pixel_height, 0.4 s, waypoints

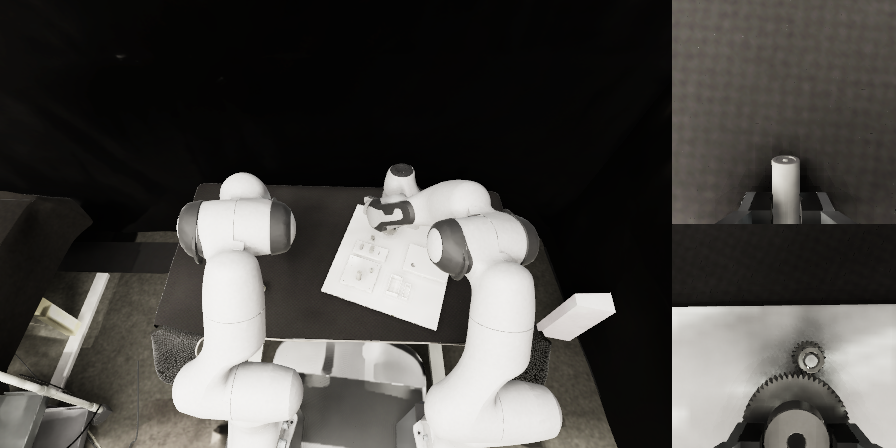R 199 1108 769, 0 100 -1, 94 0 -35, 33. L -249 1136 713, 0 100 0, 65 0 76, 14. Camera 1152, 1 82 57, 100 -1 0

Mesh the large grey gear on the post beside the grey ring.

R389226037500495499467 L264242016500500500486
